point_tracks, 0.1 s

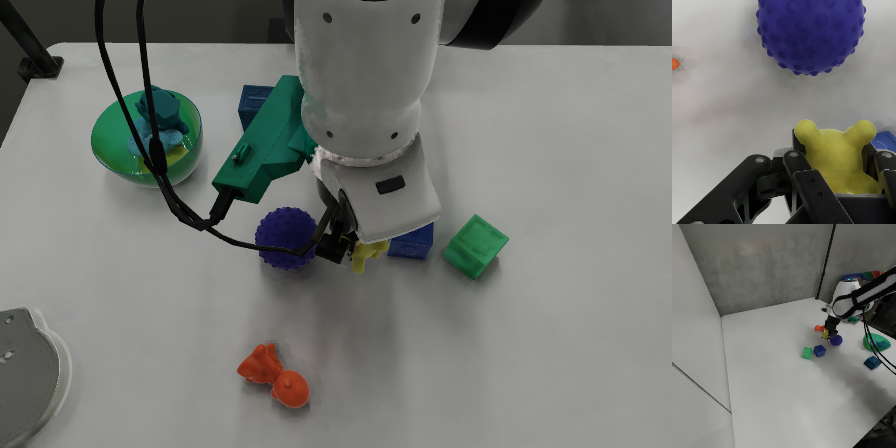R 18 16 509, 0 46 89, 40 -81 42, 39. Camera 556, 0 -46 -89
0: (356.1, 181.9, 0.403)
1: (341.7, 258.5, 0.497)
2: (361.0, 217.7, 0.521)

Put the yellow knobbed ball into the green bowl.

0: (355.6, 176.9, 0.398)
1: (348.1, 240.9, 0.500)
2: (354.8, 226.5, 0.509)
